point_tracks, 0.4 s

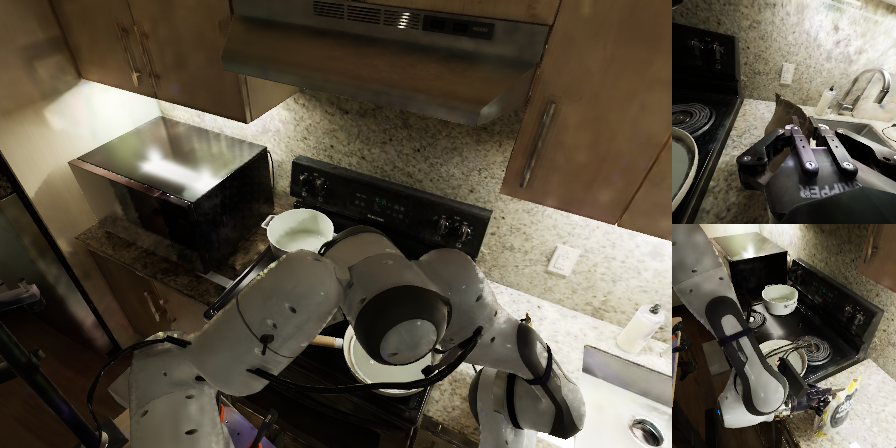R 476 324 960, 57 -27 78, 82 20 -53, 21. Camera 1097, 0 -76 -65
0: (525.1, 389.5, 0.866)
1: (525.9, 356.6, 0.971)
2: (544.4, 363.0, 0.949)

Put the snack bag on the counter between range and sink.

0: (515.3, 424.3, 0.860)
1: (524.1, 383.1, 0.950)
2: (533.2, 387.1, 0.940)
